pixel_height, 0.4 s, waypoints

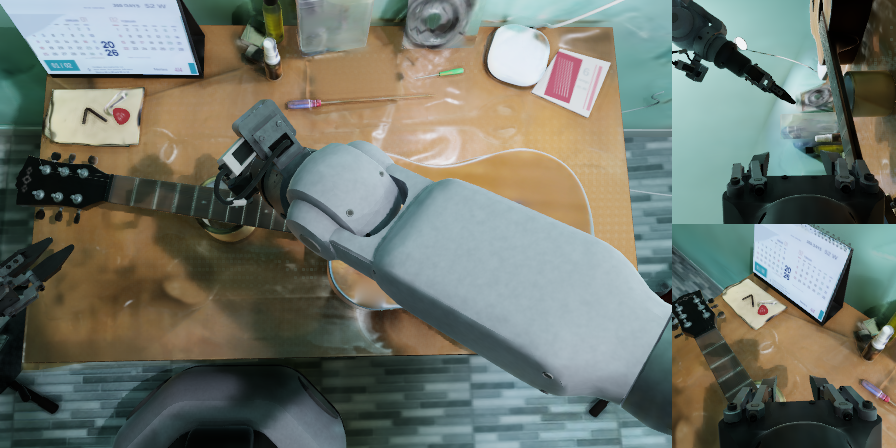R -106 681 217, -44 80 41, 69 0 73, 38. L -325 678 90, 74 1 67, -1 100 0, 59. Camera 869, 4 98 18, 100 -4 0

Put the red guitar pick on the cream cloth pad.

done
